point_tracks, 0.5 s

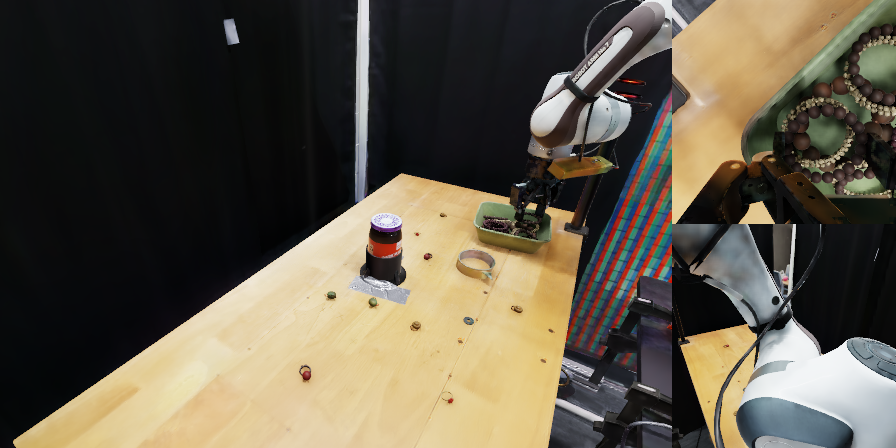R 505 -20 898, 1 87 50, -96 15 -24, 62. Camera 484, -1 -87 -50
0: (542.2, 173.2, 0.838)
1: (541.7, 214.1, 0.908)
2: (515.9, 218.6, 0.888)

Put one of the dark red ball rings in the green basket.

0: (543.8, 164.1, 0.818)
1: (541.4, 207.0, 0.887)
2: (518.6, 210.8, 0.869)
